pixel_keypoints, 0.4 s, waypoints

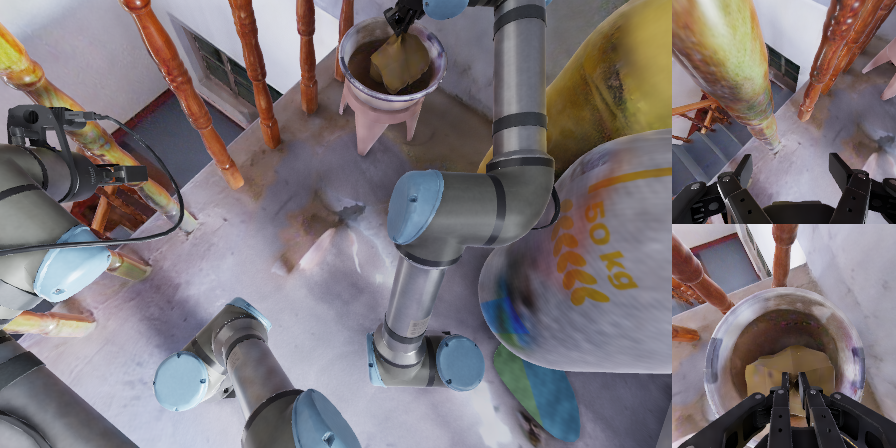R 165 -494 810, -8 6 100, 89 -44 10, 15. L -405 -92 596, -7 -17 98, 100 -5 6, 88. Camera 992, 5 -33 -94

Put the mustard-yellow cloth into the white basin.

R576168535550231526574215532
